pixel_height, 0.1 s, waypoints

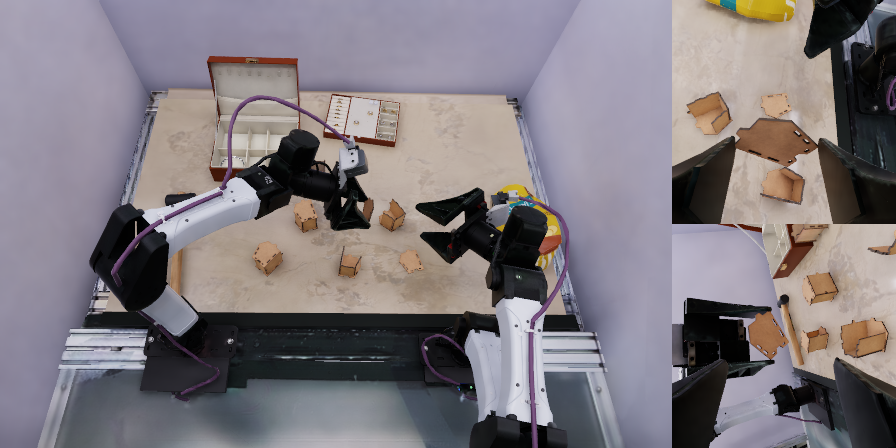R 197 742 400, -58 33 74, 27 94 -21, 86. L 73 752 432, 94 35 -2, 5 -19 -98, 67. Camera 960, 2 88 47, 100 -2 0

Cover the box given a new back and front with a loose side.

R450240177485501450501 L347227169483484542459
